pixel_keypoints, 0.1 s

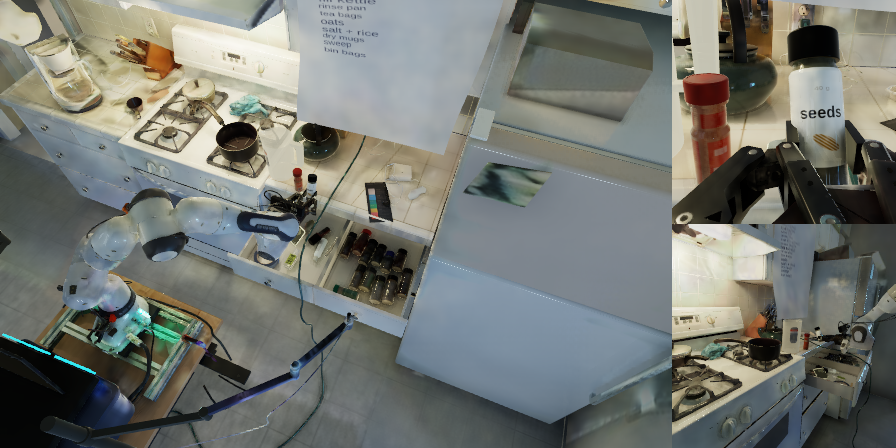R -101 -125 1735, 44 -70 56, 90 34 -28, 36. Camera 1638, 0 -57 -82

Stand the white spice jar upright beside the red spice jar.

R466485522478450508482453514
